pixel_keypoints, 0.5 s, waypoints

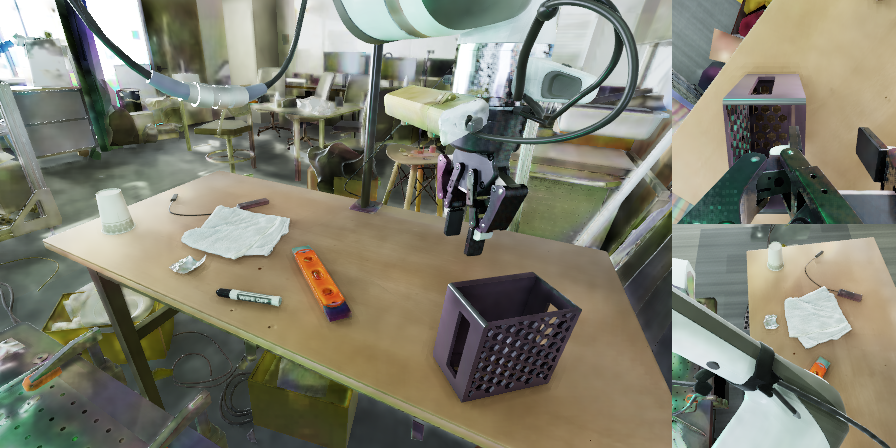R 162 17 425, -2 90 44, -22 -44 87, 45. Camera 401, 2 -89 -45

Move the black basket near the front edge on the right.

R693422514684574521653537509
